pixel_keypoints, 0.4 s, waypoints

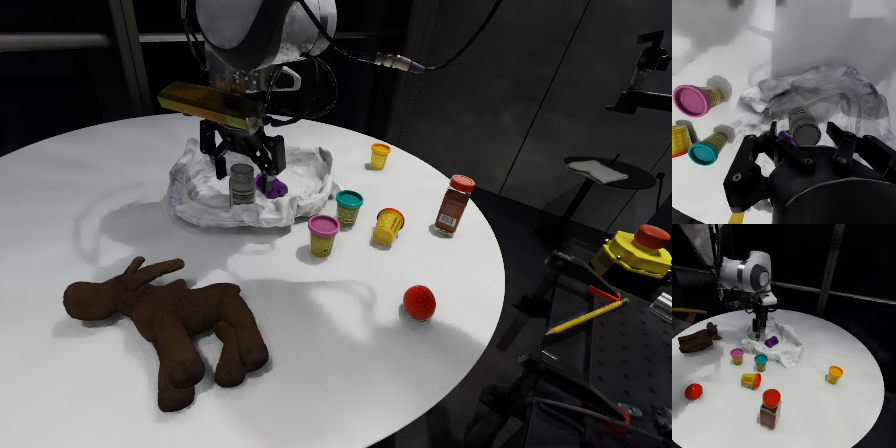R -165 -70 583, -12 81 57, -93 -29 21, 83. Camera 351, 13 -81 -57

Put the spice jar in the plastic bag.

R415269416443396426391374427
